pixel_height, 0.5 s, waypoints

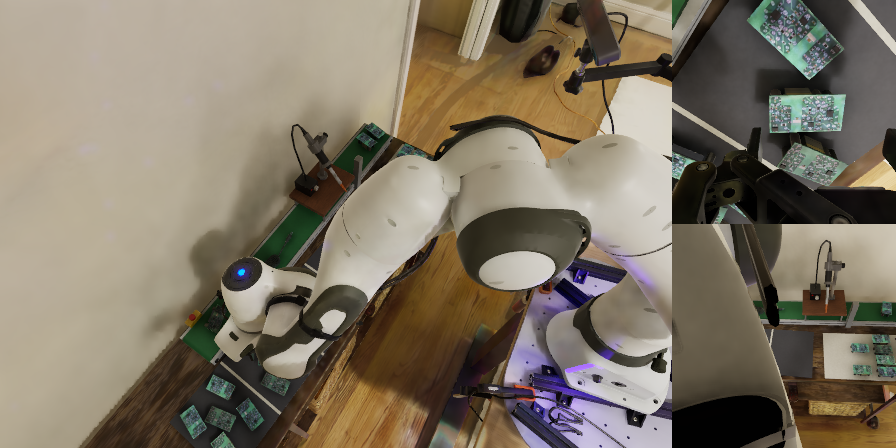R -145 936 204, 3 99 -17, 100 -2 8, 88. Camera 993, 0 86 51, 100 0 0

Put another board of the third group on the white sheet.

R270356055499501501499
